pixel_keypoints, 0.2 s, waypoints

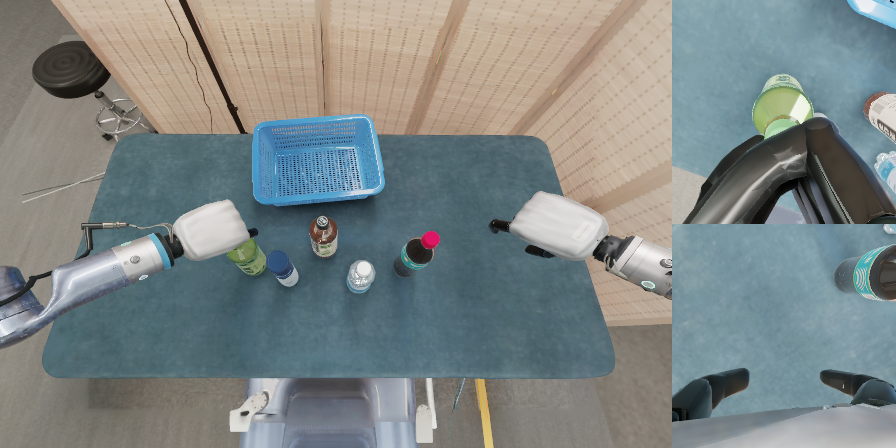R 332 30 519, 0 38 93, -83 -52 21, 55, tips -12 93 120, -25 140 134, -27 83 82, -42 84 70, -57 82 62. L -208 33 565, -2 39 92, 90 -39 18, 28, tips 15 98 114, 33 124 133, 32 80 80, 45 82 66, 61 82 59. Camera 740, 1 -38 -92

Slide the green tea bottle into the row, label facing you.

R724484500697541499655507501t500500500i500500500 L378491502406523497396528507
